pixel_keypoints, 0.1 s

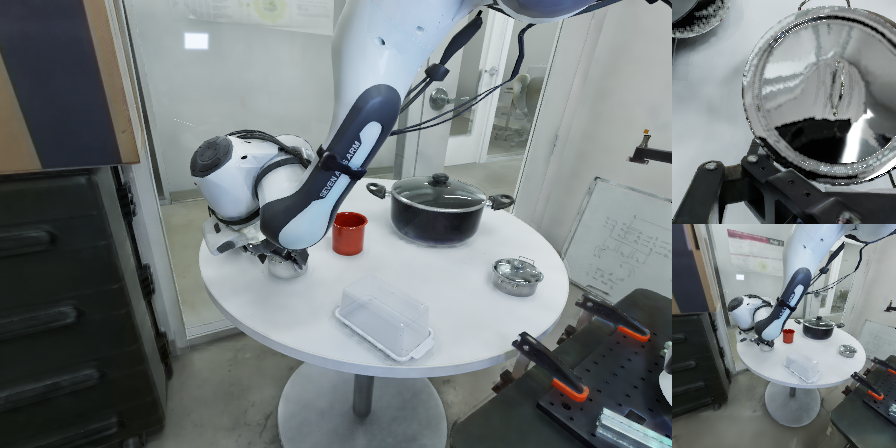R -117 87 770, 17 53 83, 94 17 -30, 80. Camera 449, 2 -90 -44

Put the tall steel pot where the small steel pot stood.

R428508489429546489466558492
